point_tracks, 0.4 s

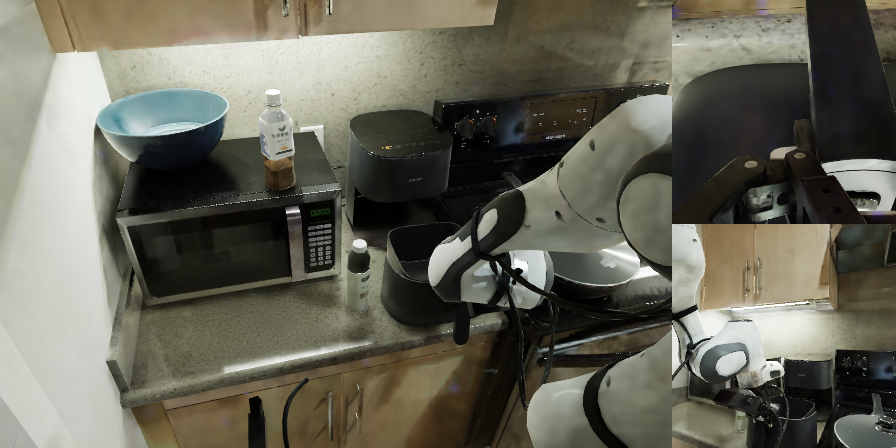R 266 158 985, -6 55 83, -98 11 -15, 35. Camera 770, 0 -81 -59
0: (476.5, 271.0, 0.885)
1: (470.6, 295.1, 0.989)
2: (446.8, 298.6, 0.980)

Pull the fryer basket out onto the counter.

0: (476.9, 271.5, 0.885)
1: (479.5, 294.6, 0.991)
2: (438.4, 300.7, 0.977)
